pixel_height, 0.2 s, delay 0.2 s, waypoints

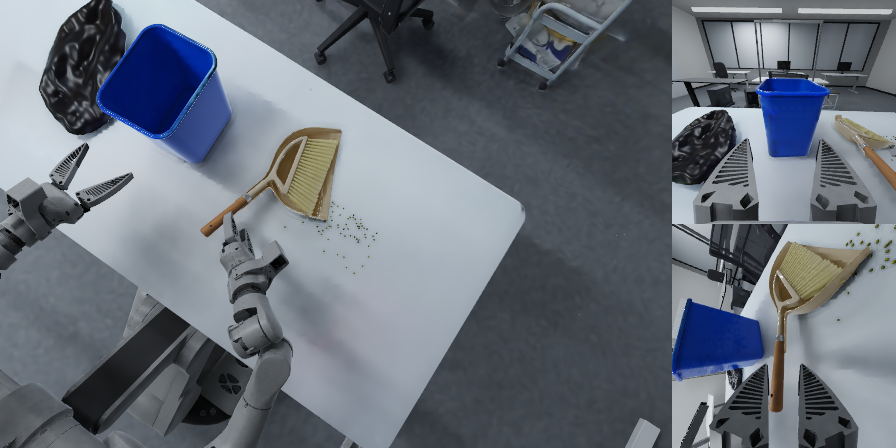R -245 1017 188, -30 63 72, 40 76 -51, 54. L -526 925 318, 50 37 78, 84 -1 -54, 119. Camera 1104, 0 98 18, 100 0 0

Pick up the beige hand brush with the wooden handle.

R232224088499499504499 L107162180500500500499
